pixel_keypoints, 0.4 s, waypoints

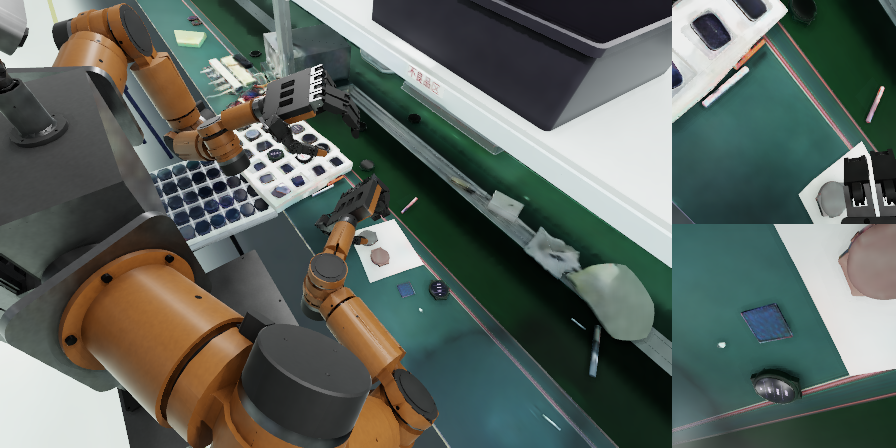R 99 17 934, 50 68 55, -66 70 -27, 76, tips -95 -69 154, -122 -148 155, -97 -166 152, -38 -91 42, -19 -109 34. L -6 -202 803, 48 62 62, 77 -64 4, 76, tips -95 68 154, -122 148 154, -97 167 151, -37 90 42, -19 109 35. Camera 823, 0 -60 -80

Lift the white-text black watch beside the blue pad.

R515464500544493499525525501t500499499i500500500m500500500r500500500l500500500 L478303546512365517484387483t500501499i500500500m499501500r500500500l500500500
